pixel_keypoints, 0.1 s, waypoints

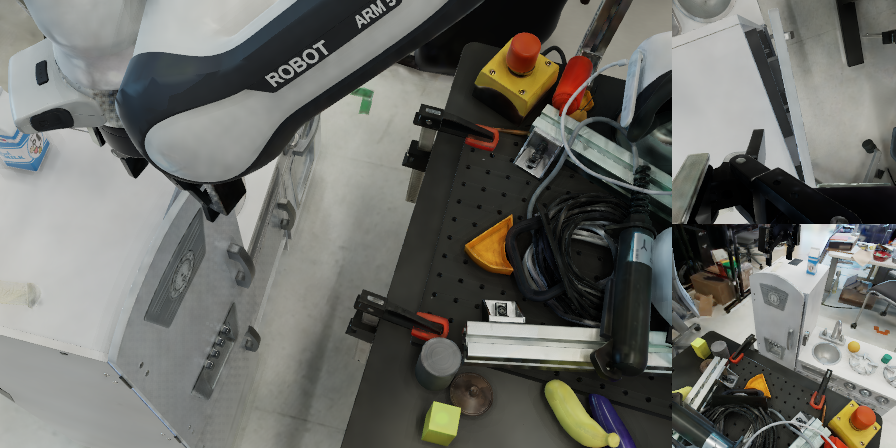R -150 -32 763, 4 45 89, 85 45 -27, 88. Camera 780, 0 -43 -90

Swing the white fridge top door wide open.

R320381549298447537393503551
